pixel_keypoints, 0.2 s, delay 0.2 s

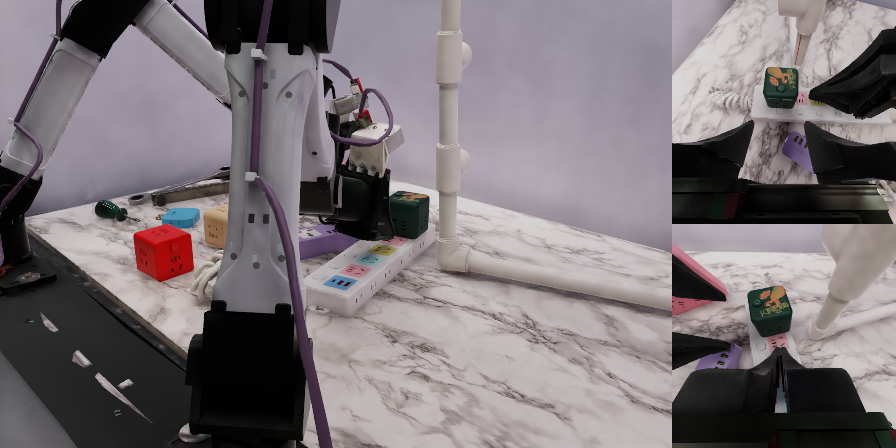R 76 6 884, 67 6 74, 71 23 -66, 0. L 47 -49 963, 82 50 -28, -47 28 -84, 80. Camera 369, 0 -94 -34

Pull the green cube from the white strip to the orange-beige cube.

R497499500546504500556508500 L473413500521474496548448499
